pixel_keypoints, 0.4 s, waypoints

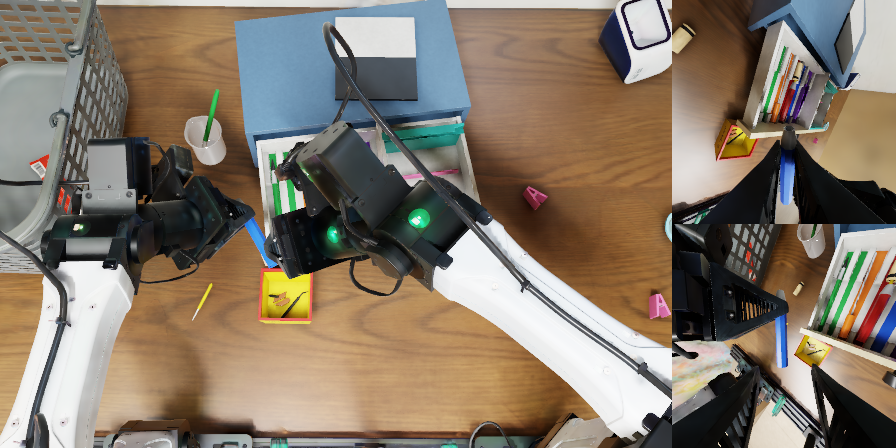R -56 24 705, -59 15 79, 75 -24 61, 49. L -117 -9 754, 59 -11 80, 60 -60 -53, 14. Camera 898, 0 -33 -94

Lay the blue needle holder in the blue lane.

R500513537416546530465523533 L330506501412482505404496495
